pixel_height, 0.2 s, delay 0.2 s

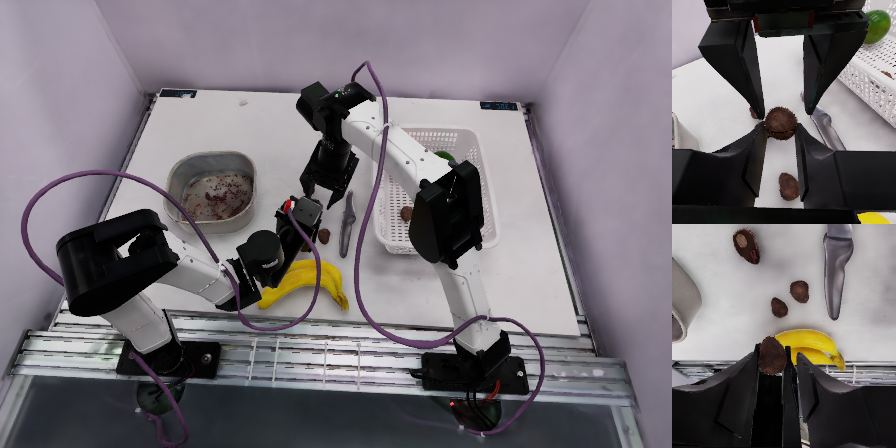R -40 683 481, -16 98 8, 92 18 -35, 42. L -57 697 460, 45 3 89, 88 19 -44, 30. Camera 821, -1 85 52, 100 1 0

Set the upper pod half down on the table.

R319198143501500501501 L313210126500500499497
